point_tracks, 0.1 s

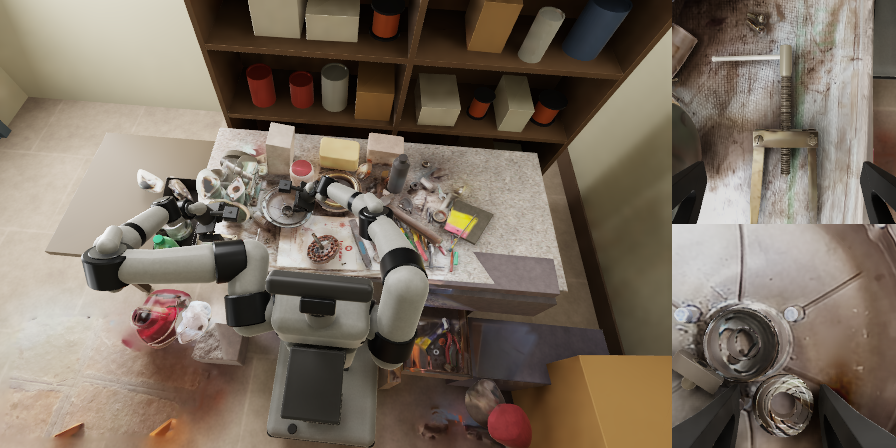R -148 -69 1355, -52 35 78, 11 -87 47, 41. L -362 21 1186, 36 45 82, -7 88 -46, 82. Camera 1178, 2 -48 -88
0: (311.4, 192.0, 1.261)
1: (295.3, 212.6, 1.340)
2: (297.9, 198.7, 1.369)
10: (201.4, 212.8, 1.088)
11: (222.4, 244.4, 1.162)
12: (228.8, 216.8, 1.209)

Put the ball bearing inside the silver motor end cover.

0: (311.1, 189.7, 1.247)
1: (294.7, 210.6, 1.326)
2: (297.5, 196.4, 1.355)
10: (201.3, 212.8, 1.088)
11: (222.3, 244.5, 1.162)
12: (228.8, 216.6, 1.209)
